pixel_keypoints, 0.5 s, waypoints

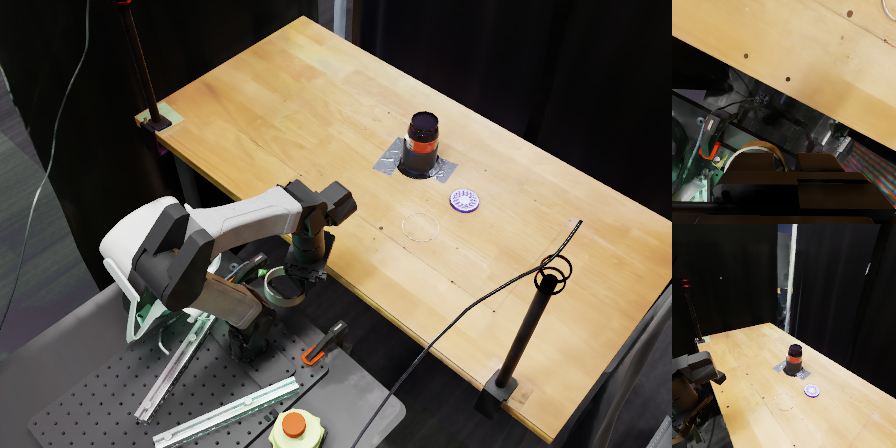R -60 129 1280, 1 48 87, 96 24 -15, 3. Camera 1137, 0 -62 -78

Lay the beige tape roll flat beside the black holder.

R512444531512483532521486532
